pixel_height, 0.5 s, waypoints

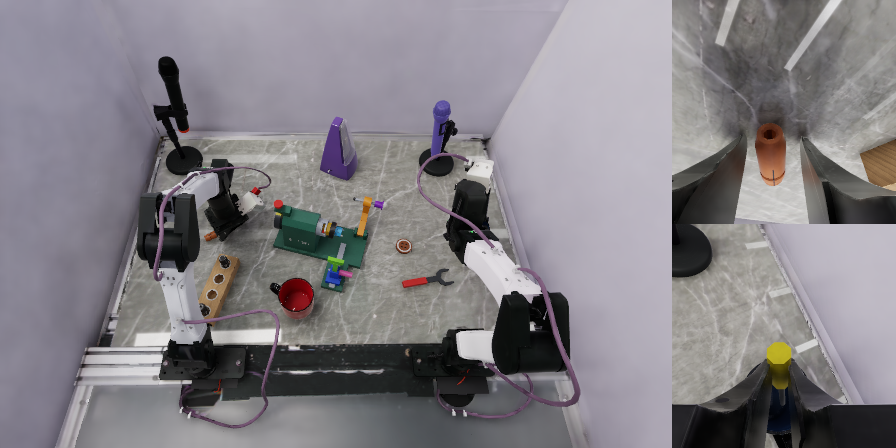R 396 790 544, 51 32 80, 85 -33 -41, 15. L -308 965 536, 4 100 1, 52 -1 -85, 45. Camera 978, 3 86 51, 100 -3 0

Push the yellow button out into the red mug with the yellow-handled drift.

R467212118503499500485 L220229025501500500501
